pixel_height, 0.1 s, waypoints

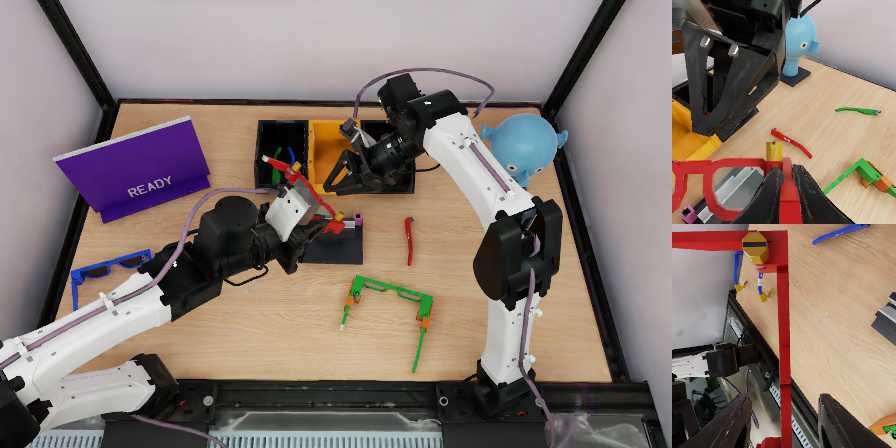R 8 719 488, -78 59 -19, 52 79 32, 35. L -17 688 398, 77 34 53, 58 -4 -81, 6. Camera 964, 1 87 50, 100 -1 0

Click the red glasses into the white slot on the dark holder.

R327190236501500500501 L320222277499499501494
